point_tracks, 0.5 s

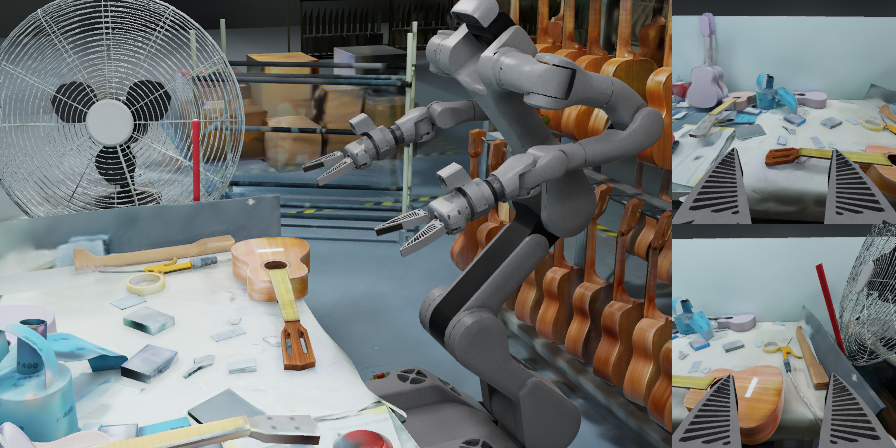R -61 -134 2164, -88 44 -18, -33 -31 89, 119. L 119 36 1698, -88 43 -20, -35 -31 88, 118. Base. Camera 853, 0 -94 -34
0: (352.3, 156.0, 2.186)
1: (321.7, 181.5, 2.102)
2: (305.8, 168.3, 2.226)
10: (439.9, 216.6, 1.722)
11: (378.9, 230.5, 1.759)
12: (405.8, 252.1, 1.637)
base: (0.000, 0.000, 0.000)

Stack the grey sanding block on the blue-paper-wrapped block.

0: (352.3, 155.9, 2.185)
1: (321.7, 181.3, 2.102)
2: (305.8, 168.1, 2.226)
10: (439.9, 216.4, 1.722)
11: (378.9, 230.4, 1.759)
12: (405.9, 251.9, 1.637)
base: (0.015, 0.018, 0.000)
